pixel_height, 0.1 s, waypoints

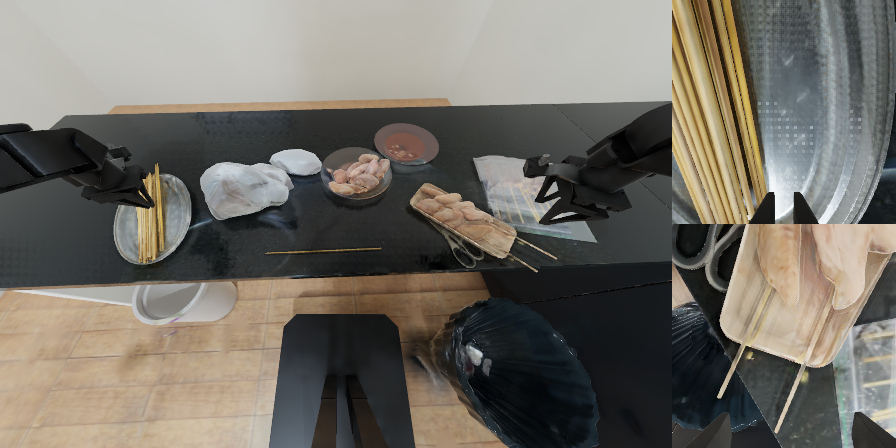R 432 322 219, 1 100 1, 34 -1 94, 55. L -487 395 287, 0 100 1, 94 -1 34, 8. Base. Camera 478, 0 87 50, 100 0 0

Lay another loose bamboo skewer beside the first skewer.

R546209157500500500501 L141205080500490501499 B500500500
